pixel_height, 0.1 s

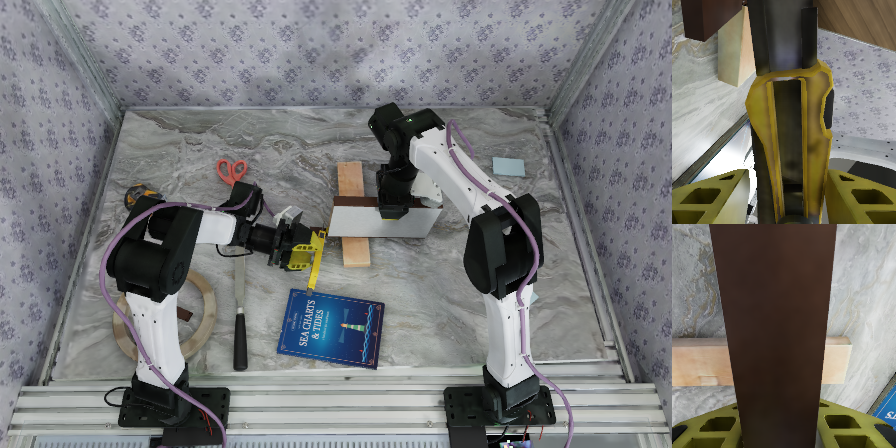R 105 844 517, -12 99 -1, 5 -1 -100, 22. L -45 896 436, 96 21 -20, 26 -93 27, 35. Camera 971, 0 87 49, 100 0 0

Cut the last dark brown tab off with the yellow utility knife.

R386208122500500500478 L313259059495498506465
